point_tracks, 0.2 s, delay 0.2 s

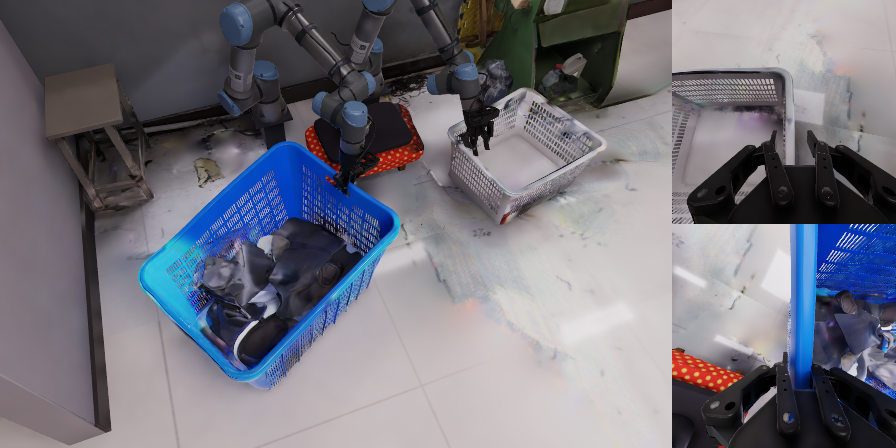R 40 -122 1662, -5 70 72, -68 50 -54, 26. L 543 -274 1816, 31 84 45, -85 46 -26, 49. Camera 1650, -1 -57 -82
0: (350.2, 160.7, 1.576)
1: (352.1, 185.3, 1.674)
2: (343.1, 191.5, 1.650)
10: (475.3, 120.6, 1.762)
11: (474.2, 154.4, 1.807)
12: (488.4, 146.7, 1.825)

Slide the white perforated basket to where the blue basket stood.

0: (347.0, 159.4, 1.574)
1: (346.4, 186.0, 1.665)
2: (342.5, 188.7, 1.654)
10: (475.4, 120.6, 1.762)
11: (474.1, 154.4, 1.806)
12: (488.4, 146.7, 1.825)
